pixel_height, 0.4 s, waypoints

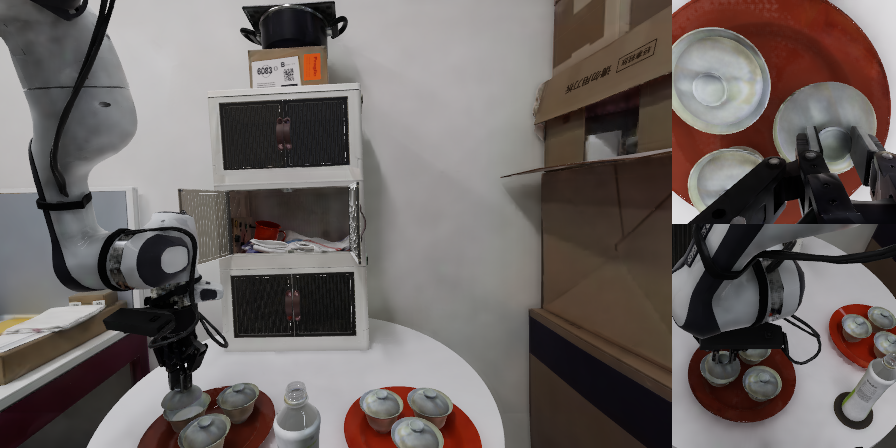R -326 348 563, 1 100 -2, -94 1 35, 26. Camera 459, 0 6 100, 100 4 0

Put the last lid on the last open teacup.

R186388093503500500474
